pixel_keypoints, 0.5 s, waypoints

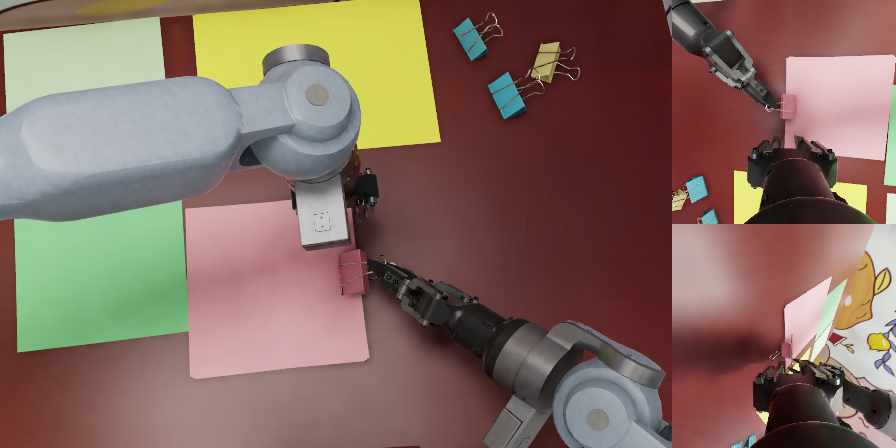R 53 49 908, -67 -42 61, -61 -16 -77, 25. L 12 -6 940, 14 27 95, -98 14 10, 28. Camera 929, 0 -28 -96

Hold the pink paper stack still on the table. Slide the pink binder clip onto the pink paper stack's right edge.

R664679463592599473562592458 L490423442480480450532468449
